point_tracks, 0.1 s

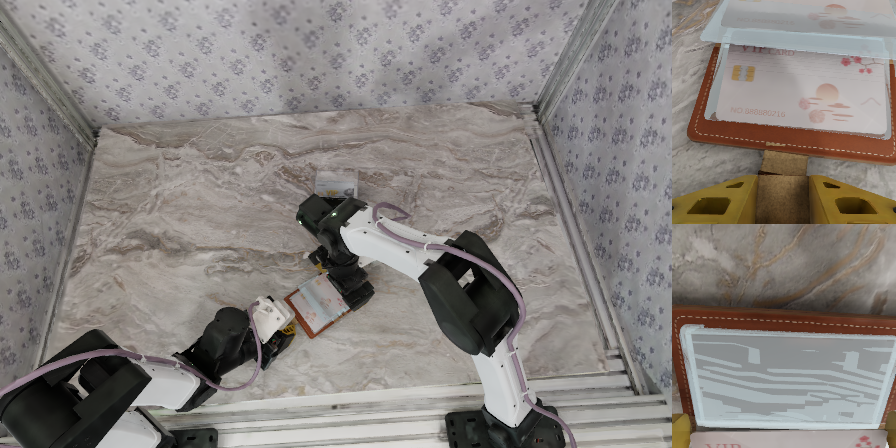R 6 124 931, -6 54 84, 61 69 -40, 84. L -101 202 913, 61 -18 77, 67 64 -37, 20. Camera 913, -2 -47 -88
0: (343.3, 256.6, 0.830)
1: (323.6, 266.4, 0.951)
2: (354.8, 304.1, 0.910)
10: (239.4, 348.2, 0.820)
11: (291.8, 331.9, 0.906)
12: (279.1, 317.3, 0.921)

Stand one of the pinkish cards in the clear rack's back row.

0: (345.6, 255.7, 0.835)
1: (329.3, 264.5, 0.958)
2: (357.9, 300.1, 0.919)
10: (239.4, 348.6, 0.819)
11: (290.9, 330.7, 0.906)
12: (279.1, 317.4, 0.919)
